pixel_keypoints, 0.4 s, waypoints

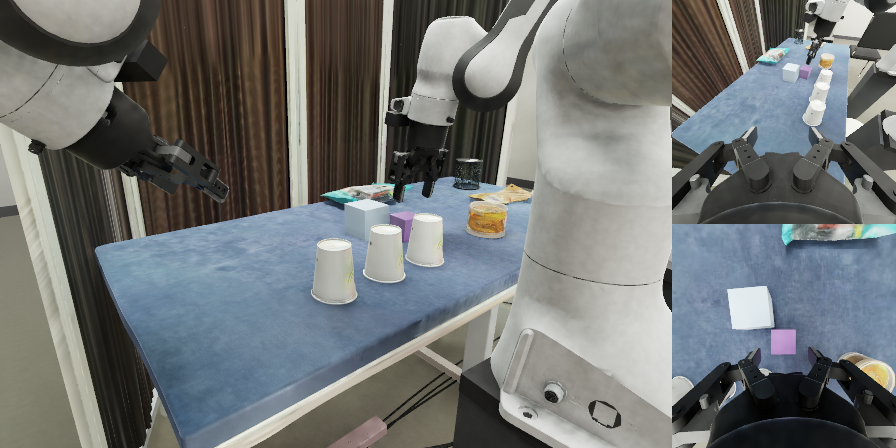R 162 -62 822, -12 88 45, 83 -16 53, 74. L -176 -44 487, 38 39 84, 87 16 -46, 80. Camera 302, 0 -95 -32

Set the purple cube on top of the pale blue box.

R583388515554473516588462518 L278363500388454503334441498
